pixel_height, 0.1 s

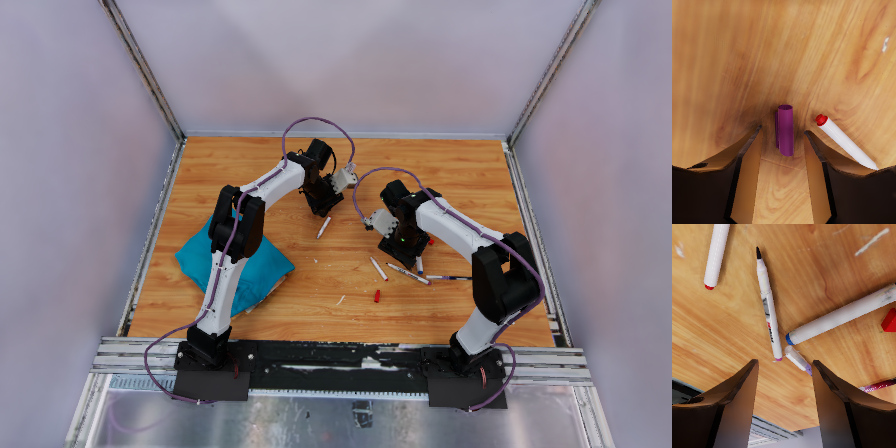R 190 901 421, -2 100 4, 55 -2 83, 43. L -52 953 618, 39 91 13, 31 0 -95, 34. Camera 970, -1 86 51, 100 1 0

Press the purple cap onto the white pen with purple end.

R406263060496490498499 L323209017500500500499
